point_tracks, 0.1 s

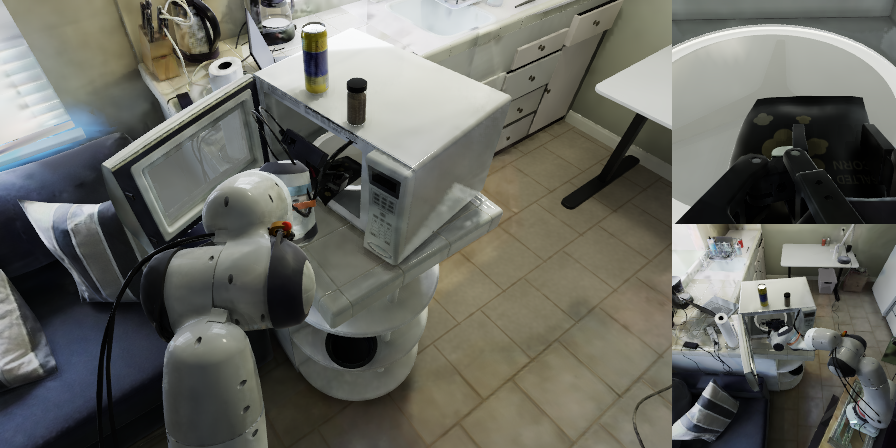R 19 -144 1160, 69 -22 69, 67 55 -49, 40. Camera 864, -1 -66 -75
0: (310.7, 177.2, 1.077)
1: (335.6, 165.4, 1.175)
2: (350.7, 176.2, 1.145)

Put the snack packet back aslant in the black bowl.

0: (304.8, 192.4, 1.050)
1: (328.9, 179.0, 1.151)
2: (344.9, 189.6, 1.123)
